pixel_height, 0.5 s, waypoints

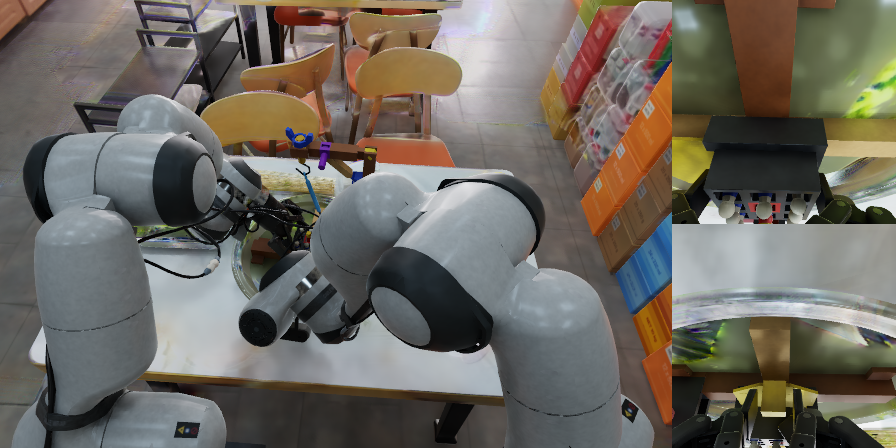R -89 919 576, 12 70 71, -99 0 16, 33. L -80 920 685, 62 78 -9, 17 -2 99, 85. Camera 952, 0 78 63, 100 0 0

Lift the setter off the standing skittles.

R302278031500500500501 L305243032500500500501
